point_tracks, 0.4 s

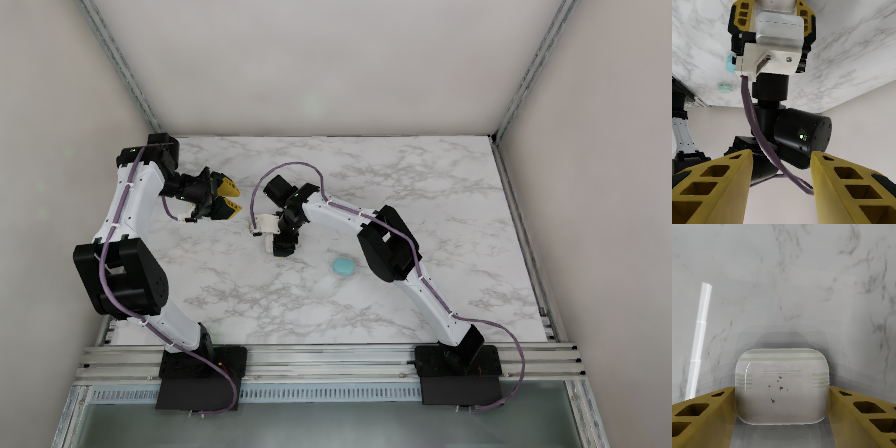R -170 51 1052, -45 48 75, -15 -87 47, 59. L -234 -54 874, 72 20 66, -22 -84 50, 39. Camera 951, 1 -51 -86
0: (291.7, 221.3, 0.962)
1: (277.5, 254.4, 1.033)
2: (275.5, 229.8, 1.071)
10: (187.4, 187.9, 0.795)
11: (236.4, 191.5, 0.889)
12: (238.6, 211.6, 0.859)

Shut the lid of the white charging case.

0: (291.2, 222.0, 0.960)
1: (276.7, 255.1, 1.030)
2: (274.6, 232.1, 1.066)
10: (187.8, 188.0, 0.795)
11: (237.0, 191.2, 0.888)
12: (239.2, 211.5, 0.858)
